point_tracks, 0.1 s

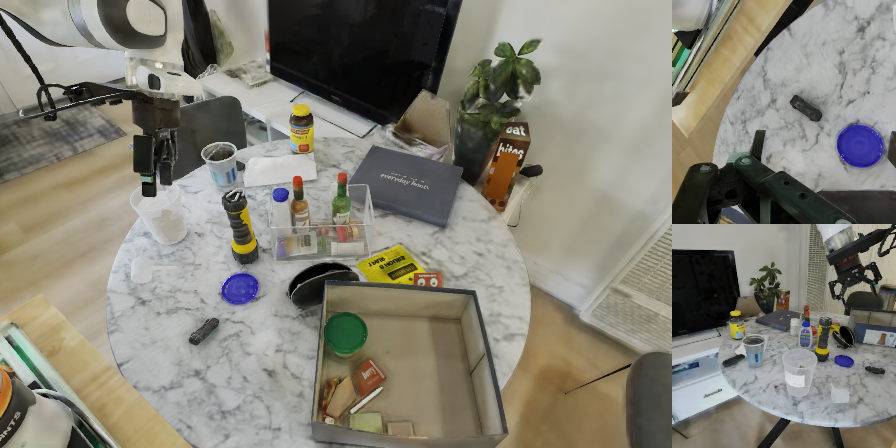R -321 -60 676, -12 95 30, -12 -31 94, 88. Camera 743, 2 -71 -71
0: (156.9, 122.9, 0.640)
1: (147.9, 198.4, 0.625)
2: (167.7, 184.7, 0.727)

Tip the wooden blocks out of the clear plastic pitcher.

0: (149.6, 126.1, 0.698)
1: (142.7, 194.4, 0.674)
2: (175.1, 186.0, 0.777)
